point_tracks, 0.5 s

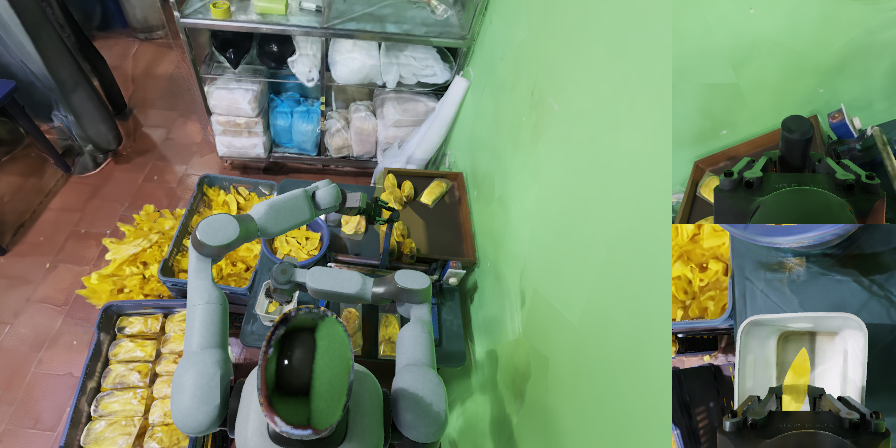R -214 280 1327, -25 43 87, 95 30 12, 25. L 205 -23 1264, 80 19 56, -14 98 -13, 29. Camera 1387, 3 -56 -83
0: (279.6, 293.9, 1.223)
1: (269.4, 301.3, 1.324)
2: (281.7, 304.7, 1.330)
10: (370.0, 209.6, 1.196)
11: (395.8, 224.3, 1.261)
12: (397.6, 210.1, 1.267)

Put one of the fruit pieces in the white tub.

0: (277.6, 300.2, 1.296)
1: (269.0, 307.1, 1.398)
2: (279.4, 309.9, 1.403)
10: (369.7, 209.2, 1.196)
11: (396.1, 219.5, 1.263)
12: (396.8, 213.7, 1.265)
